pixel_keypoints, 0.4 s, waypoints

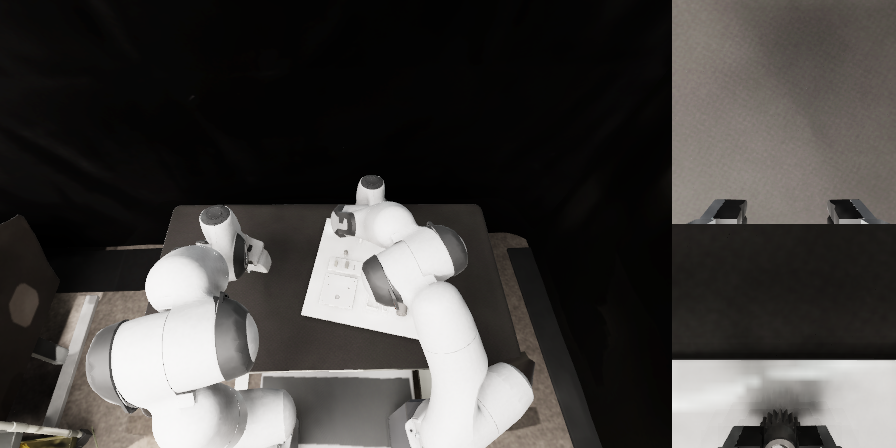R 109 24 1375, 0 54 84, 98 17 -11, 15. L -287 129 1124, -1 53 85, 98 18 -10, 39. Camera 1200, 1 -54 -84

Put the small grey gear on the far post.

R532482500523508501536511500 L396536500415568500394562500
